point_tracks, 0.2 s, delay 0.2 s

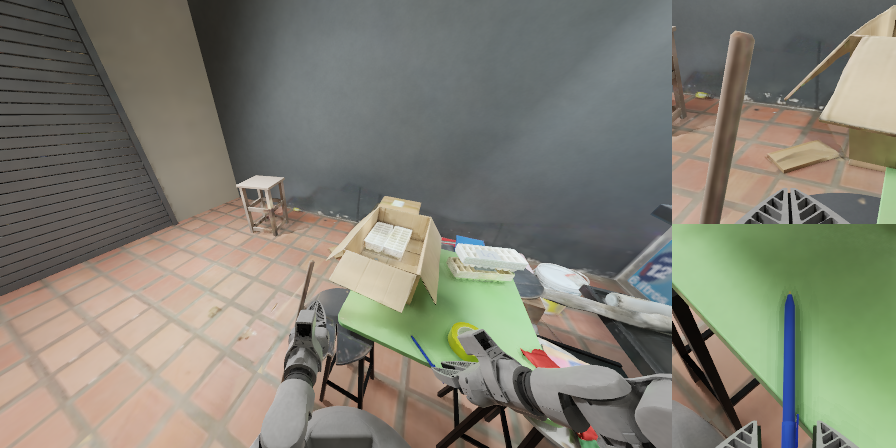R 298 411 540, -20 49 85, 93 -17 32, 28. L -62 265 625, 5 -21 98, 100 3 -5, 0. Base. Camera 664, 0 -86 -51
0: (476.1, 376.8, 0.439)
1: (434.9, 372.6, 0.532)
2: (447.6, 365.6, 0.548)
10: (310.4, 333.2, 0.507)
11: (320.2, 305.2, 0.624)
12: (314.2, 304.8, 0.625)
base: (0.000, 0.000, 0.000)

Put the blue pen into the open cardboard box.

0: (476.7, 377.5, 0.439)
1: (435.4, 373.4, 0.532)
2: (448.4, 366.2, 0.548)
10: (310.5, 333.2, 0.508)
11: (320.3, 305.1, 0.624)
12: (314.2, 304.8, 0.625)
base: (0.000, 0.000, -0.001)
